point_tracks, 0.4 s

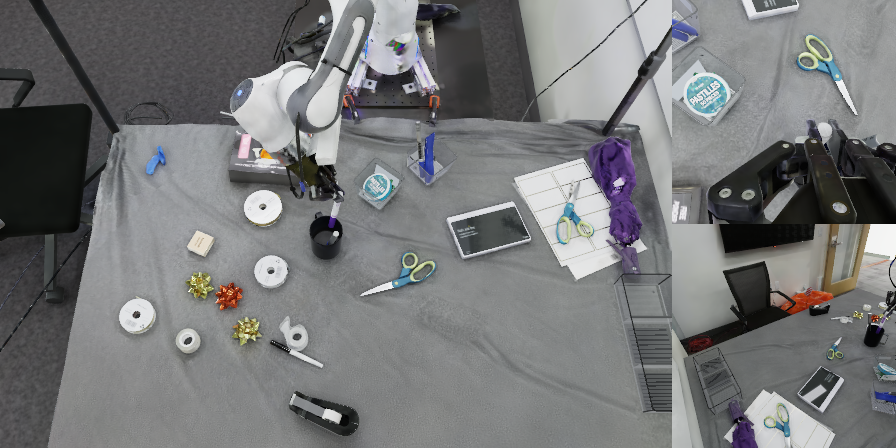R 4 -67 1325, 54 52 66, -11 82 -56, 15. Camera 1381, 1 -45 -90
0: (307.8, 163.9, 1.247)
1: (338.8, 188.9, 1.335)
2: (337.1, 200.9, 1.315)

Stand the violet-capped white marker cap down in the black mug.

0: (308.2, 179.6, 1.299)
1: (337.3, 205.3, 1.383)
2: (336.3, 212.2, 1.372)
